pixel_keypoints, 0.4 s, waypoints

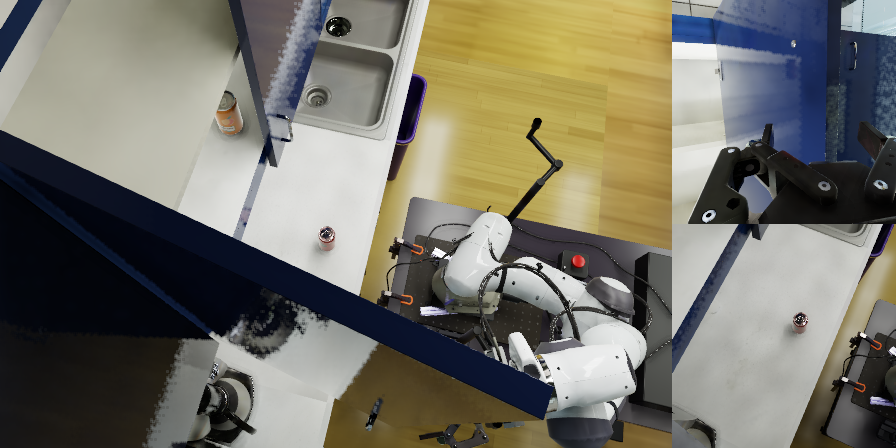R 124 297 847, -97 21 9, 17 92 -36, 88. Camera 1711, 0 -37 -93

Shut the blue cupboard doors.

R634706522555676518569776519
